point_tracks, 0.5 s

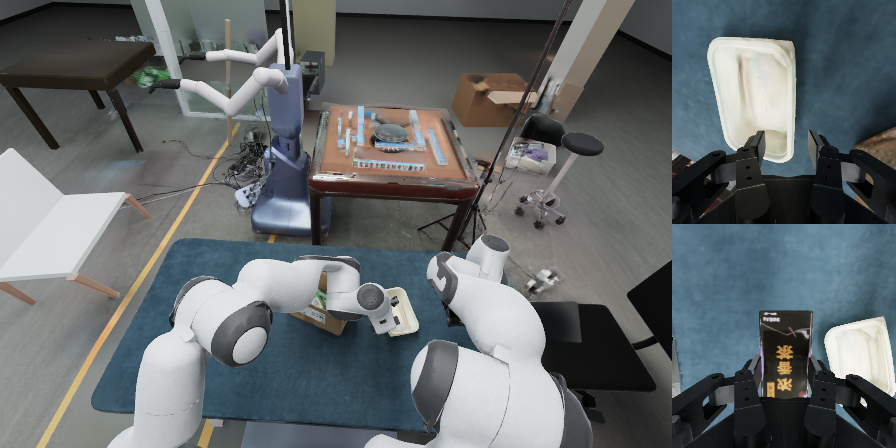R 391 271 1016, -2 69 73, -100 -3 0, 43. L 163 304 1112, 22 34 91, -92 38 8, 42. Camera 1125, 3 -69 -73
0: (467.8, 287.1, 0.929)
1: (465.1, 307.2, 1.016)
2: (446.0, 306.6, 1.016)
10: (378.1, 305.2, 1.003)
11: (373.4, 311.8, 1.115)
12: (389.5, 305.7, 1.110)

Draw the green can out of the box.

0: (434.6, 279.0, 0.971)
1: (428.8, 298.5, 1.059)
2: (422.4, 299.1, 1.057)
10: (365.9, 280.7, 0.929)
11: (360.9, 293.3, 1.036)
12: (378.3, 286.6, 1.034)
